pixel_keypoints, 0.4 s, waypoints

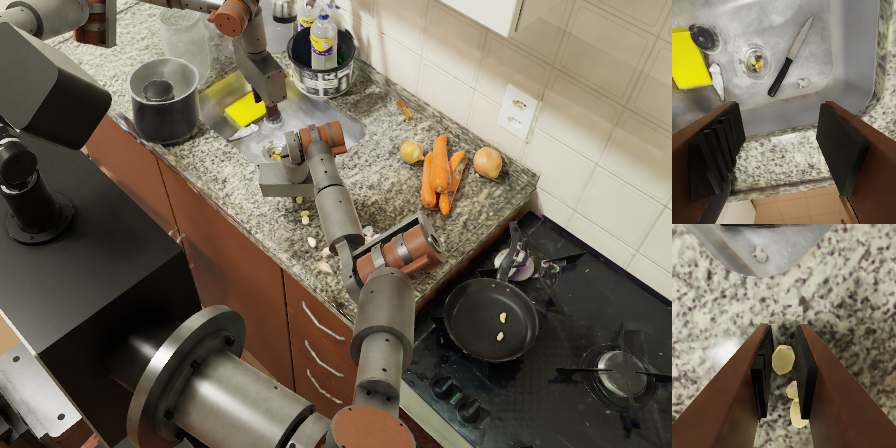R -78 -61 1456, -1 26 97, 100 -1 1, 13. L -155 -265 1505, 4 57 82, 53 68 -50, 46. Camera 1285, 0 -60 -80

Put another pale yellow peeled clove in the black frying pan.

R462421485458449486472449486 L423259500439336499422307501
